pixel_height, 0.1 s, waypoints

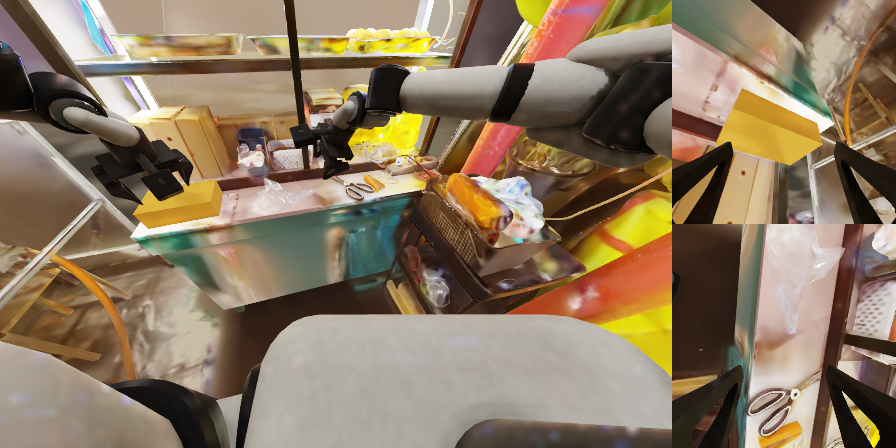R -37 256 478, -42 87 26, -35 -42 84, 74. L -386 249 349, -23 95 19, -64 -1 -77, 90. Base. Camera 411, 0 71 70, 100 0 0

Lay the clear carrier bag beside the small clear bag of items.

done
